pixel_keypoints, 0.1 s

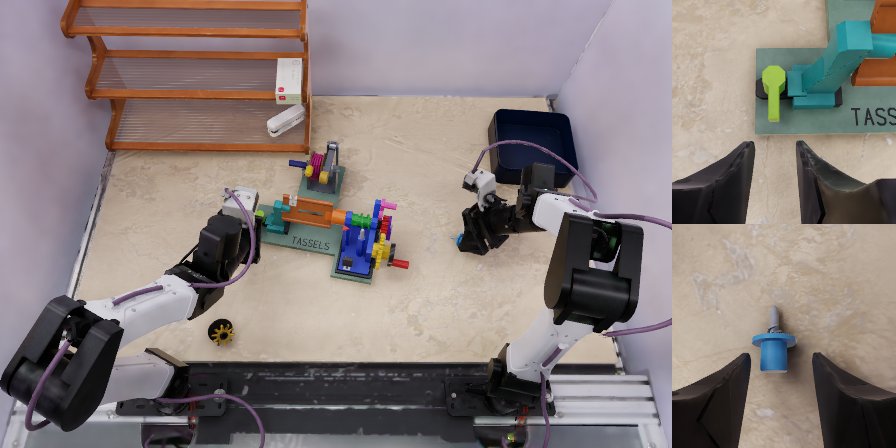R 290 33 1058, -56 9 82, 70 -49 52, 45. L -178 21 1006, 18 -49 85, 98 19 -10, 32. Camera 966, 1 -48 -88

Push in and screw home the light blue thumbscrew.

R678517500622533500638512498 L394564500428519500402512500
